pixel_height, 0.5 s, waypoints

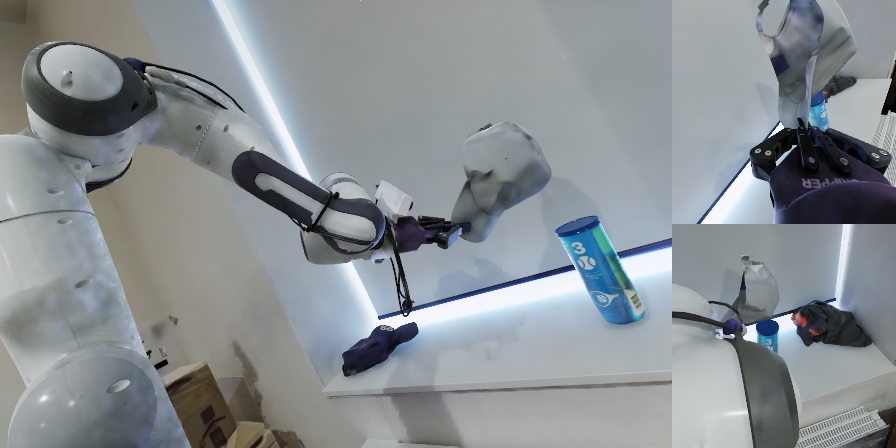R 254 107 716, 93 34 16, 0 44 -90, 5. Camera 410, 2 -3 100, 89 45 0

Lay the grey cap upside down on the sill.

R451244273524507502495
